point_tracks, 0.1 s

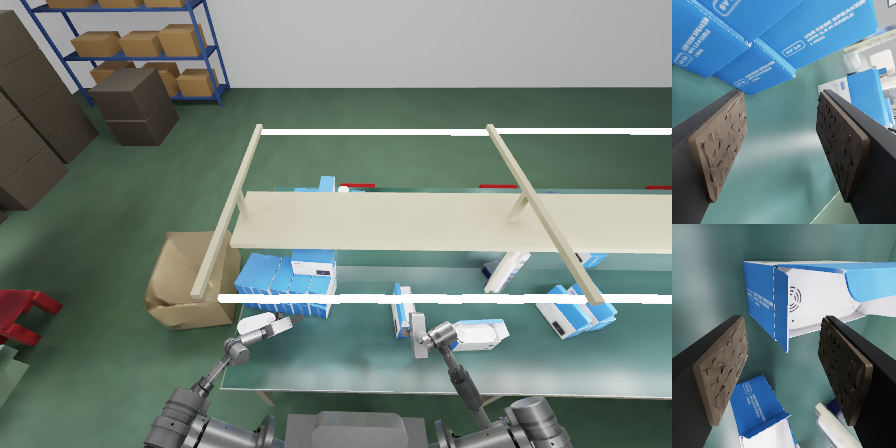R 312 430 1185, 9 21 97, -3 -98 21, 41. L -167 407 1235, 69 -8 72, 62 -44 -65, 39. Camera 1364, -1 -66 -75
0: (417.7, 333.9, 1.068)
1: (413.0, 337.2, 1.178)
2: (411.8, 321.5, 1.192)
10: (272.8, 329.1, 1.149)
11: (300.6, 318.0, 1.216)
12: (293.1, 321.1, 1.254)

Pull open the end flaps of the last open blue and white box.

0: (417.0, 332.9, 1.069)
1: (412.3, 336.2, 1.179)
2: (411.2, 320.6, 1.192)
10: (273.3, 329.0, 1.147)
11: (301.2, 318.0, 1.213)
12: (293.7, 321.0, 1.252)
